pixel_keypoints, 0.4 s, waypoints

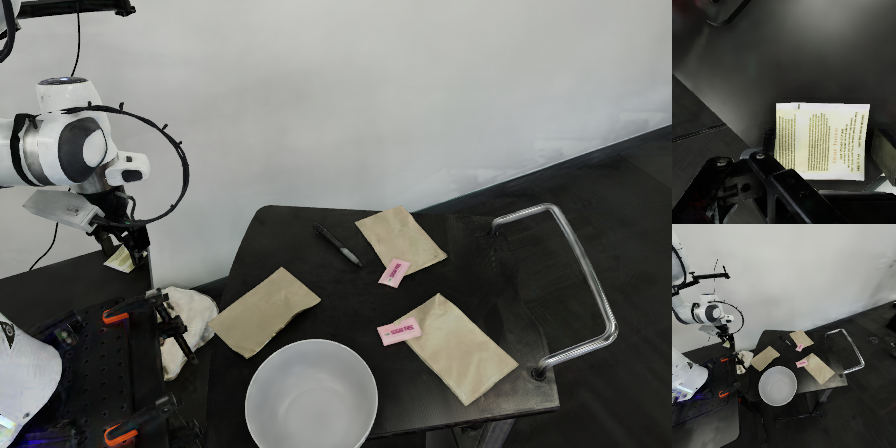R -411 64 890, 0 82 57, -91 -24 34, 71. Camera 632, -7 -72 -69

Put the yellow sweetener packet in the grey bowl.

R271471496298554506281545487
